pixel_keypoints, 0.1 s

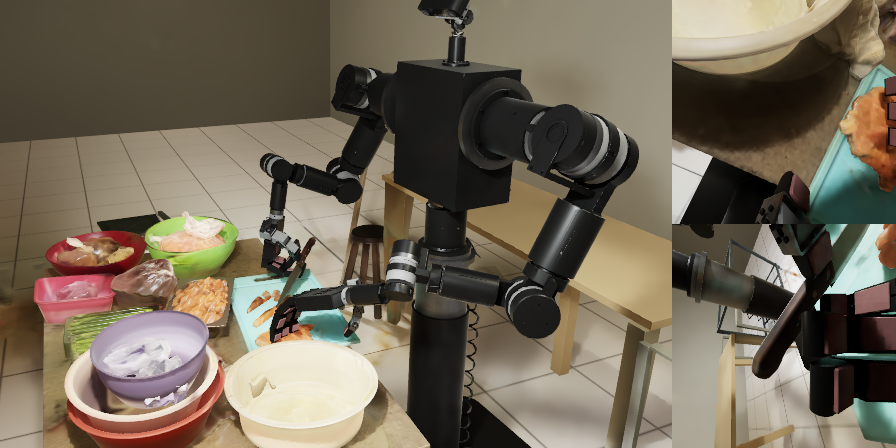R -111 126 2049, 16 76 -64, 32 57 76, 0, tips -19 94 159, -26 127 155, -16 94 83, -13 113 60. L -11 297 1691, 20 30 93, 86 -51 -2, 117, tips -35 -91 164, 57 -215 209, 53 -241 183, 46 -262 153. Base. Camera 926, 0 -94 -34

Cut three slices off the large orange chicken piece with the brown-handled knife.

R457512492463553493465558493t501500500i500500500m500500500r500500500 L486656500519646500473687500t500500500i500500500m500500500r501500500 B500500500
